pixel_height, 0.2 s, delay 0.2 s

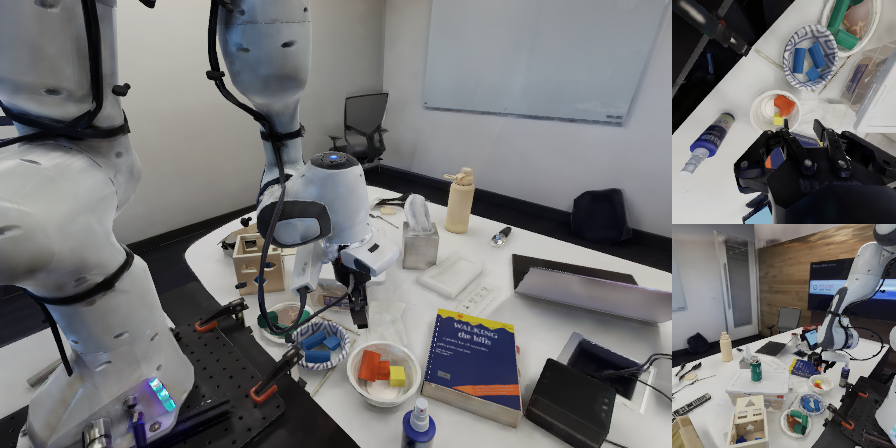R 41 467 516, 13 98 12, 1 -13 99, 48. Camera 646, -1 45 89, 100 2 0

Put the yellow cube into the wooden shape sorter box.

R385332153504499500500
